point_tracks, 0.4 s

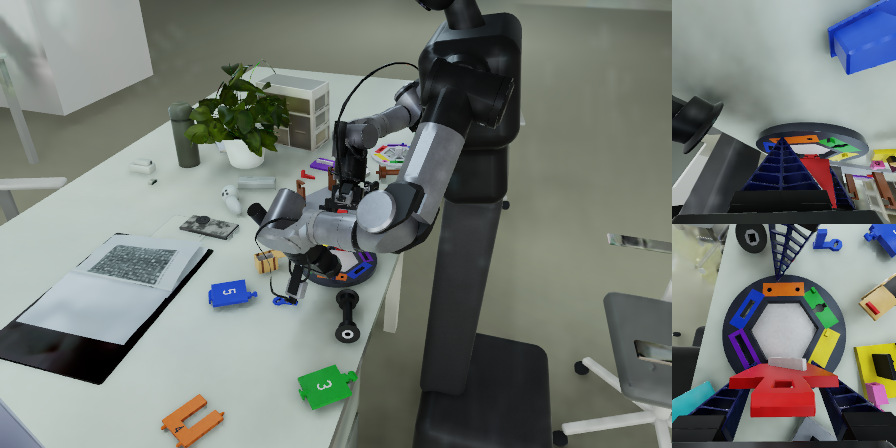R 17 42 1407, -10 99 1, -98 -11 15, 79. L -7 136 1285, 37 55 75, -80 -23 56, 0. Camera 834, 0 -84 -54
0: (346.8, 195.9, 1.406)
1: (360.1, 241.0, 1.399)
2: (324.7, 237.0, 1.415)
10: (314.0, 253.7, 1.195)
11: (329.9, 276.6, 1.290)
12: (336.2, 278.8, 1.279)

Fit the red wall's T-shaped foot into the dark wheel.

0: (347.4, 194.7, 1.413)
1: (358.8, 239.3, 1.408)
2: (327.4, 235.9, 1.421)
10: (314.3, 254.4, 1.197)
11: (329.9, 277.2, 1.293)
12: (336.2, 279.5, 1.282)
